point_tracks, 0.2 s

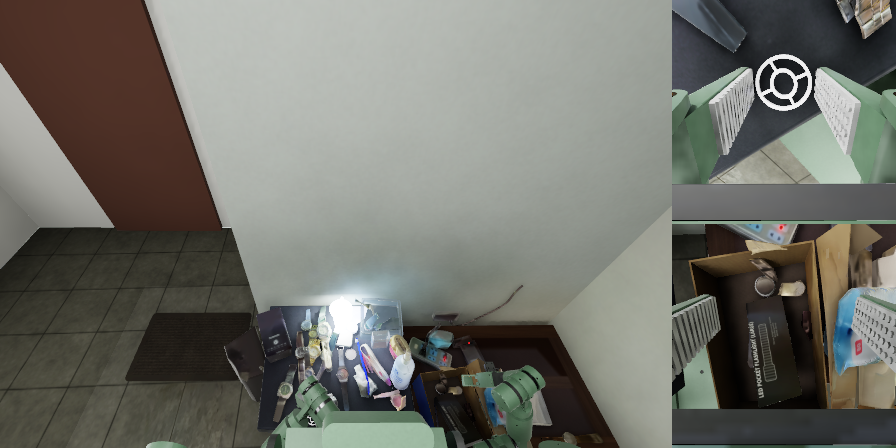R 485 544 1072, -1 47 88, 100 1 0, 85. L -83 688 1101, -2 71 71, 79 44 -42, 44. Camera 1280, 2 -71 -71
0: (492.1, 380.5, 0.966)
1: (461.3, 381.3, 1.072)
2: (491.8, 381.8, 1.071)
10: (311.4, 408.2, 1.017)
11: (319.7, 424.4, 1.088)
12: (305.9, 411.7, 1.115)

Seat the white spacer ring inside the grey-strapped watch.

10: (311.3, 408.4, 1.016)
11: (318.9, 424.0, 1.089)
12: (306.4, 412.5, 1.113)
